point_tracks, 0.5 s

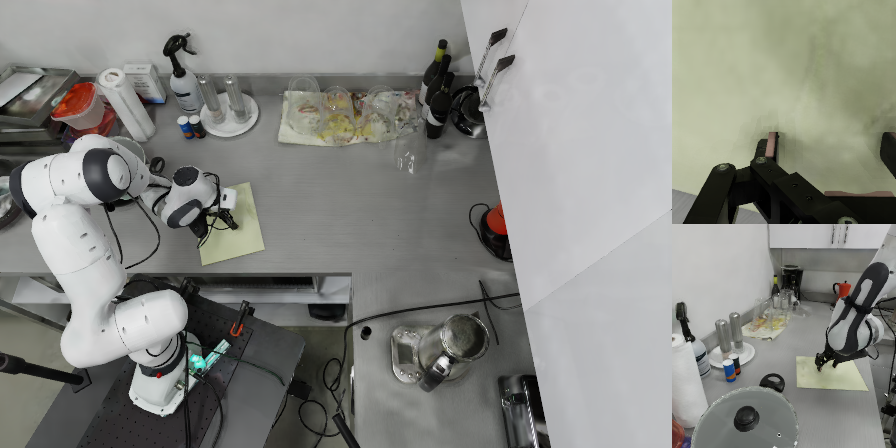R -367 -16 1489, 13 34 93, -63 -69 34, 75. Camera 1328, 0 -45 -89
0: (216.8, 206.1, 1.378)
1: (237.7, 229.0, 1.473)
2: (222.6, 210.0, 1.506)

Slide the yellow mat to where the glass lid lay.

0: (212.0, 208.6, 1.391)
1: (233.4, 231.1, 1.486)
2: (218.4, 212.5, 1.519)
